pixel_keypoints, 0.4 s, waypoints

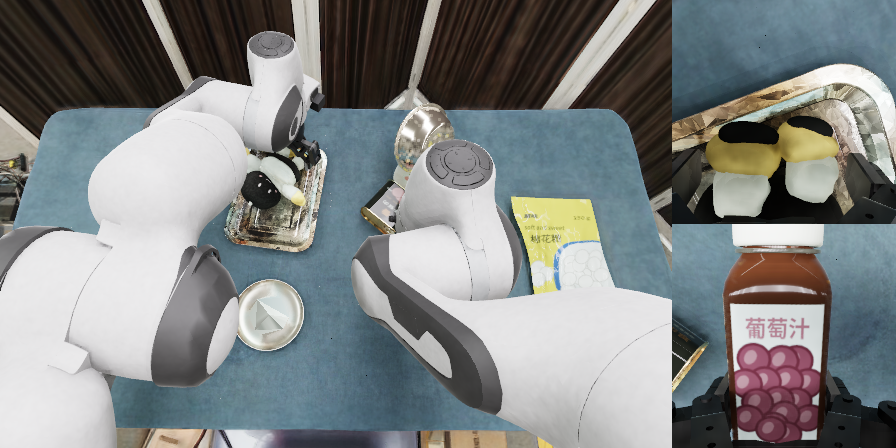R 126 59 740, 0 37 93, -6 93 -37, 45. L -101 -151 942, -1 37 93, 86 48 -18, 85. Camera 854, 1 -37 -93

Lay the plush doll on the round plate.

R584514500571540490571559510 L450352501476414501437384501
